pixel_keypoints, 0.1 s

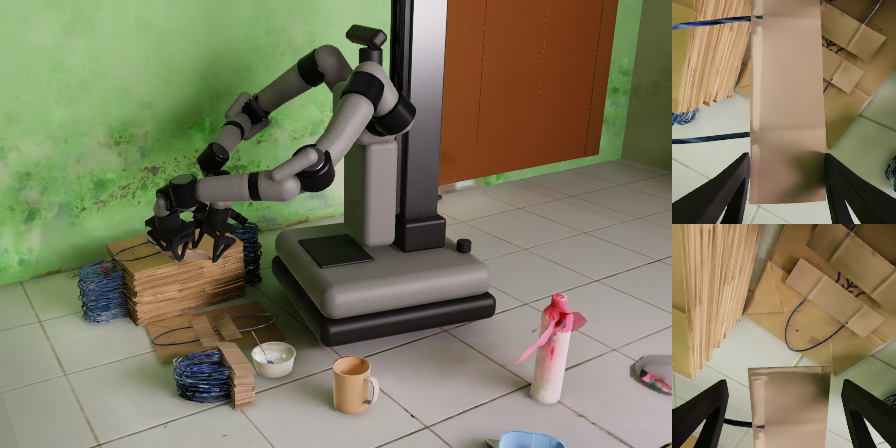R -337 71 1851, -35 88 33, 78 47 -42, 71. L -395 69 1741, -2 77 63, 79 40 -46, 47. Base. Camera 921, 0 -94 -34

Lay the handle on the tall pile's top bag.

R382481498355529499382557497 L332483499346549500329533498 B500500500
